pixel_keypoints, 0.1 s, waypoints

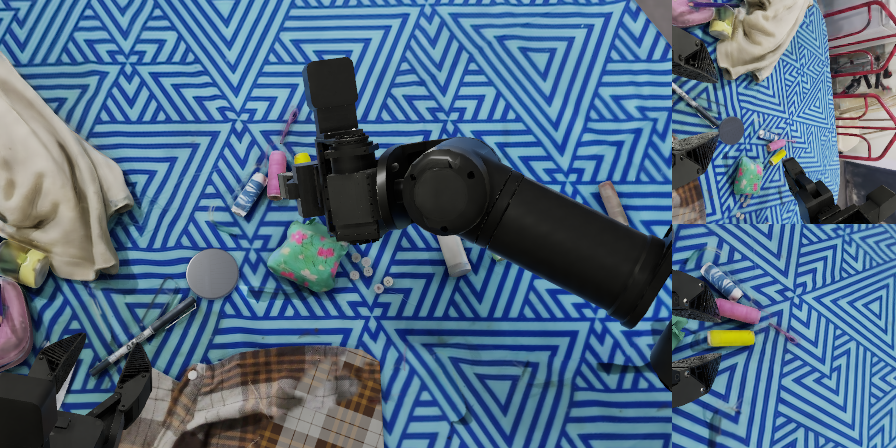R -28 -55 1122, -19 -11 98, 97 -16 17, 31. L -224 120 928, 14 -57 81, 99 16 -6, 50. Camera 1098, 0 -34 -94

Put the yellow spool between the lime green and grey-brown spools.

R492445521452440519496428519 L227817500309690500240672500
